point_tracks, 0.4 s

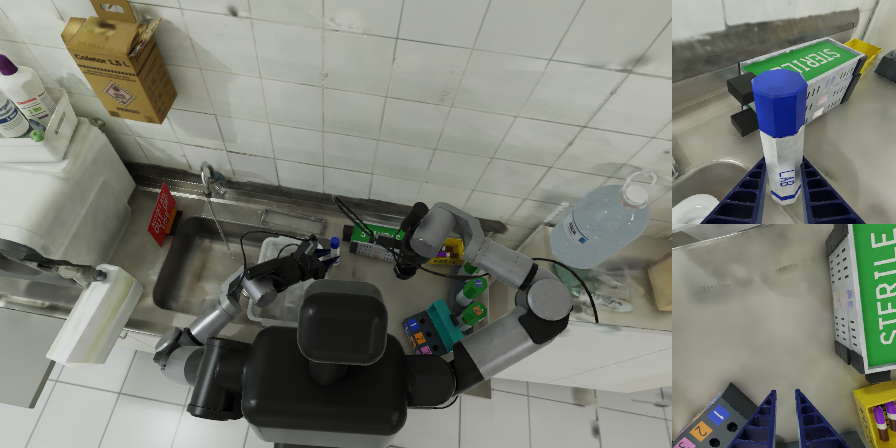R 181 126 1153, -22 40 89, 34 -82 45, 17. L -5 95 1269, 79 -28 55, 58 65 -49, 28. Camera 1239, 1 -47 -88
0: (415.6, 254.2, 1.046)
1: (397.3, 273.6, 1.145)
2: (400.9, 262.3, 1.162)
10: (302.7, 266.9, 1.203)
11: (338.6, 259.4, 1.258)
12: (330.0, 249.0, 1.281)

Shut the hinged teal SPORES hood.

0: (444.4, 262.3, 1.039)
1: (436.9, 287.4, 1.129)
2: (436.3, 279.9, 1.143)
10: (289.9, 260.4, 1.181)
11: (320.4, 251.8, 1.264)
12: (312.2, 249.1, 1.283)
